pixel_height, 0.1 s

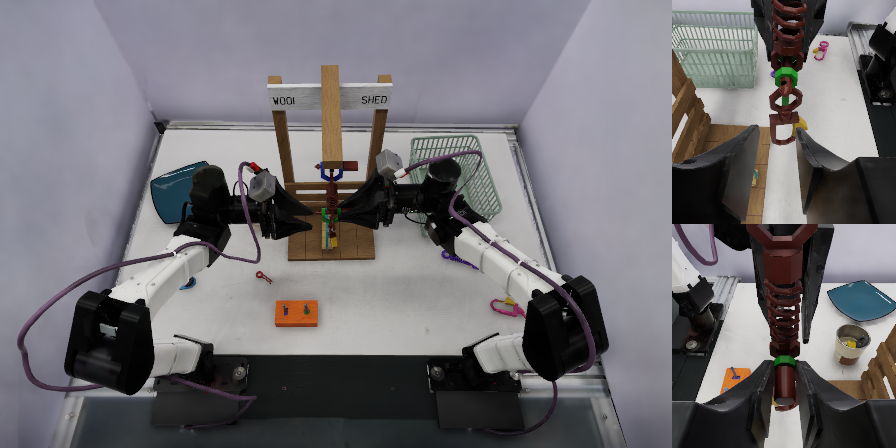R 24 664 425, -100 1 -3, -3 1 100, 16. L -53 697 428, 100 3 6, 6 -4 -100, 29. Camera 956, 1 86 51, 100 -1 0

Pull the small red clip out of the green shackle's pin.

R345210292500500500484 L305220260503503497501
